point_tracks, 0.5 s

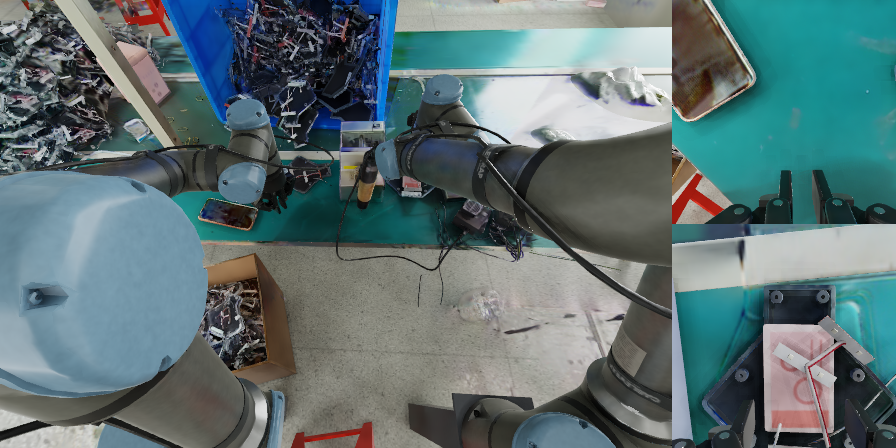R 232 -143 884, 5 42 91, 99 8 -9, 66. L -155 -48 820, 4 50 87, 68 -65 34, 17. Camera 738, -4 -50 -87
0: (421.9, 150.5, 0.775)
1: (398.6, 175.3, 0.887)
2: (427.7, 177.3, 0.880)
10: (270.3, 179.8, 0.715)
11: (285.2, 202.6, 0.826)
12: (275.2, 210.9, 0.813)

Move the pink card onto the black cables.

0: (421.0, 153.9, 0.785)
1: (398.3, 178.2, 0.897)
2: (426.9, 180.1, 0.890)
10: (270.3, 179.7, 0.715)
11: (285.3, 202.5, 0.826)
12: (275.1, 210.9, 0.813)
